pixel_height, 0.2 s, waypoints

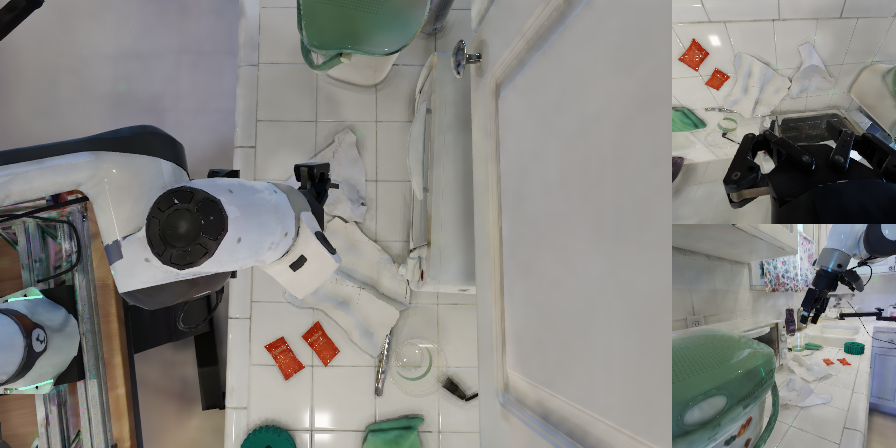R -8 747 86, 34 93 13, 5 -15 99, 88. Camera 954, 0 99 10, 100 0 0

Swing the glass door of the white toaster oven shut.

done
